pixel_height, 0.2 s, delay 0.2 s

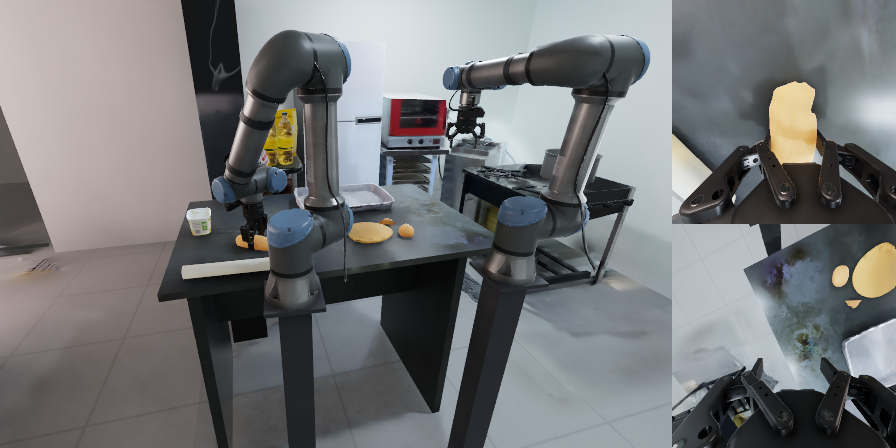R 517 272 1387, 1 100 0, -99 1 13, 87. L -287 564 1097, 0 100 0, 32 0 95, 64. Camera 573, 0 40 92, 100 0 0

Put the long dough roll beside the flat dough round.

R462149301500500500499 L256242016500500500499
